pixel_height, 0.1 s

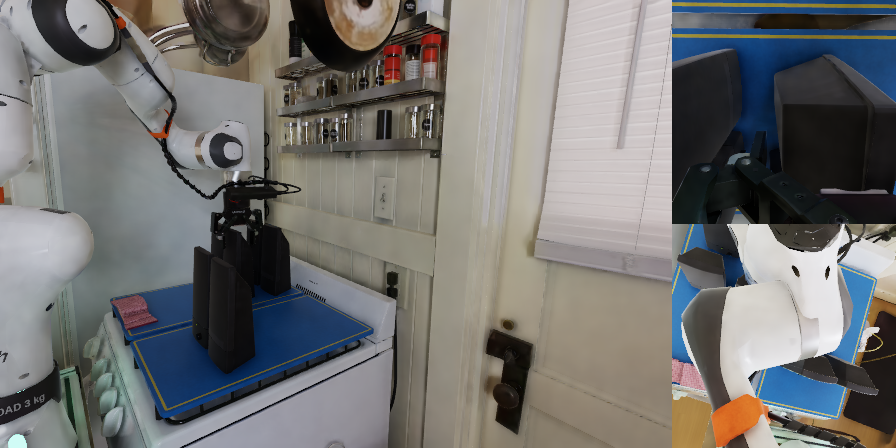R -279 244 984, 0 100 0, -78 0 -63, 85. Camera 444, 0 17 99, 100 -3 0

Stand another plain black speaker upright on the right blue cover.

R238246200500500500459
